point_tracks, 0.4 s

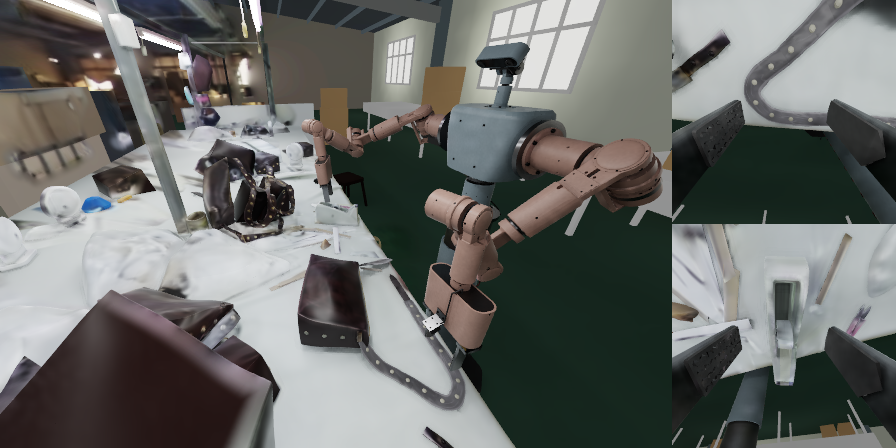R -36 -137 1308, 15 87 47, 14 -49 86, 82. L 243 282 610, -1 89 46, -30 -44 85, 82. Camera 652, -1 -88 -48
0: (324.6, 172.5, 1.251)
1: (327.0, 200.4, 1.265)
2: (330.4, 192.0, 1.352)
10: (453.4, 308.3, 0.554)
11: (429.1, 330.0, 0.653)
12: (457.7, 367.4, 0.566)

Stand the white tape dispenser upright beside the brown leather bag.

0: (325.2, 176.5, 1.261)
1: (327.5, 204.1, 1.273)
2: (330.7, 195.8, 1.361)
10: (453.5, 308.3, 0.554)
11: (429.2, 330.0, 0.653)
12: (457.6, 367.4, 0.566)
